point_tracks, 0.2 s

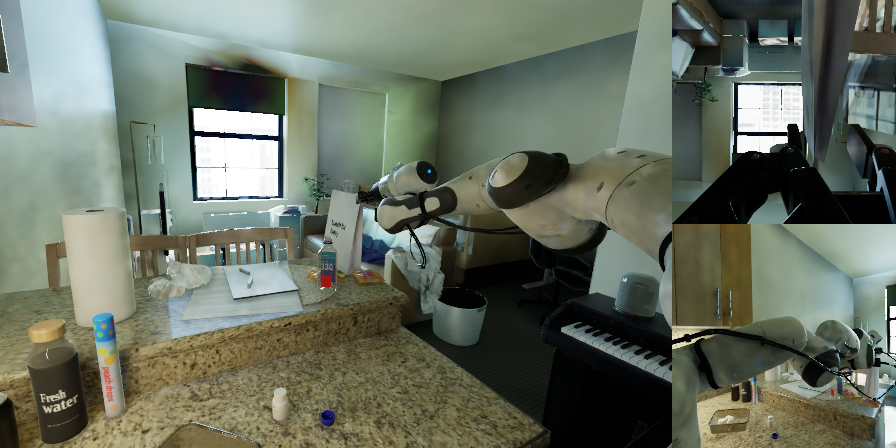R 99 -83 1175, -42 17 89, -90 7 -44, 41. Camera 539, 3 -98 -19
0: (381.7, 192.3, 1.068)
1: (370.7, 200.7, 1.188)
2: (356.1, 201.3, 1.162)

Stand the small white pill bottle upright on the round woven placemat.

0: (381.4, 191.9, 1.068)
1: (370.5, 200.3, 1.188)
2: (356.1, 200.8, 1.162)
